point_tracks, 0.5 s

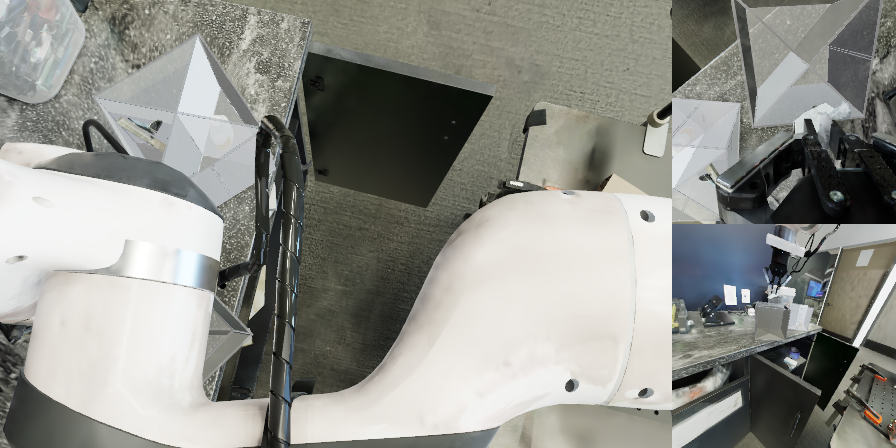R -246 65 614, -15 20 97, -75 61 -24, 19. Camera 1208, 0 -21 -98
0: (53.7, 273.9, 0.498)
1: (105.7, 276.3, 0.618)
2: (72.5, 301.4, 0.609)

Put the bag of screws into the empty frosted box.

0: (61.1, 275.9, 0.519)
1: (105.1, 284.2, 0.638)
2: (88.7, 296.6, 0.633)
